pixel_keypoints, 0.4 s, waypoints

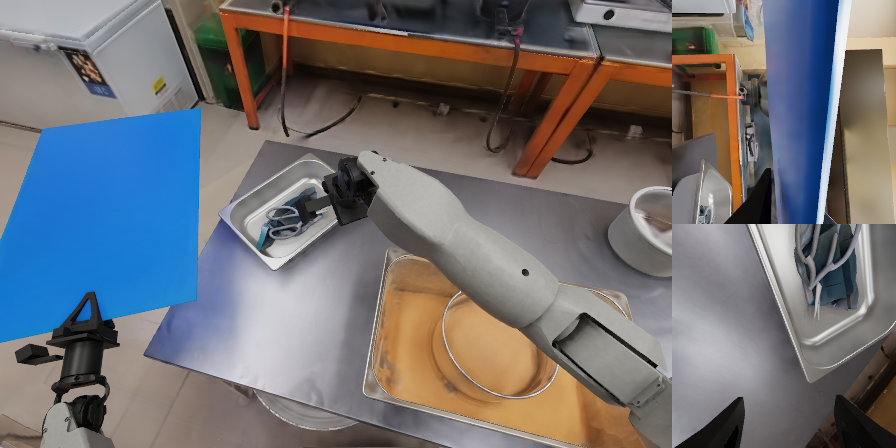R 10 -39 738, -16 21 96, -37 -92 13, 53. L -476 145 648, -21 -86 47, 2 -49 -87, 8. Base. Head 0 55. Camera 832, -1 -57 -82

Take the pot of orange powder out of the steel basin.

R516449500511498500497450501 L249707500255608506262613495 B496481500 E500501
